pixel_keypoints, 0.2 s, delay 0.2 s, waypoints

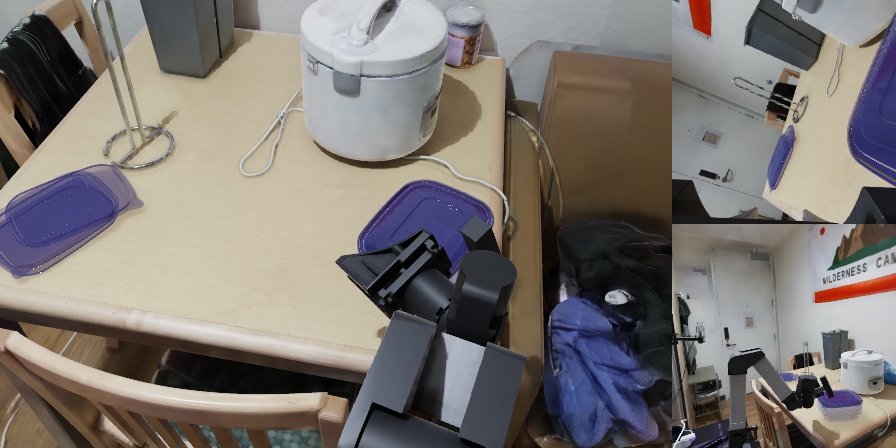R 18 60 773, -58 -52 63, 38 51 77, 37. Camera 753, 0 -70 -72

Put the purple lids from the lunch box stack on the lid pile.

R617692475547578477555610473
